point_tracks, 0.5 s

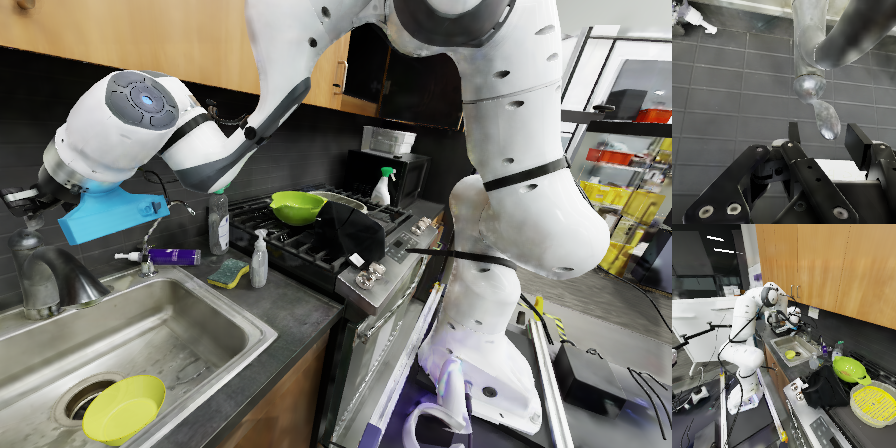R -494 -27 465, -82 33 48, -38 31 -87, 44. Camera 607, 14 -92 -37
0: (74.2, 180.4, 0.407)
1: (72.7, 204.0, 0.493)
2: (23.9, 213.8, 0.437)

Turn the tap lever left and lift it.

0: (58.2, 189.9, 0.417)
1: (56.1, 211.9, 0.499)
2: (6.2, 222.1, 0.442)
